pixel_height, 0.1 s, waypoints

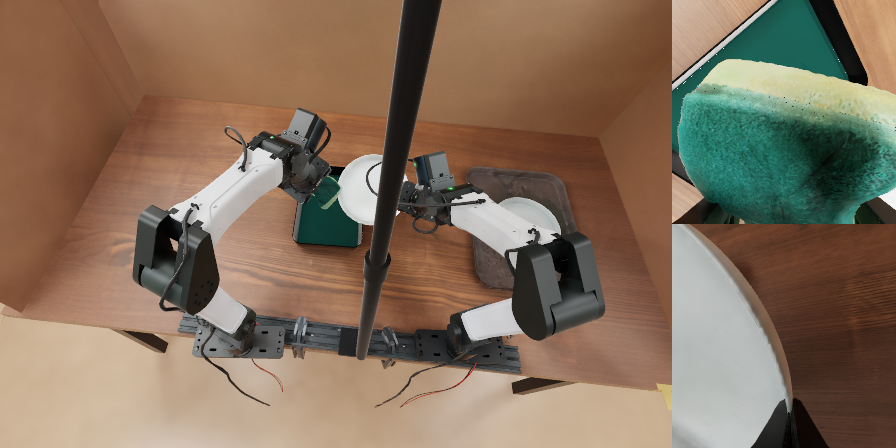R 194 743 514, -17 82 55, 92 33 -21, 2. L -36 672 515, 20 88 43, 59 -46 67, 48. Camera 870, 2 86 52, 100 -2 0

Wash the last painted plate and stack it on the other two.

R415206125495497505498 L314183199500500499496
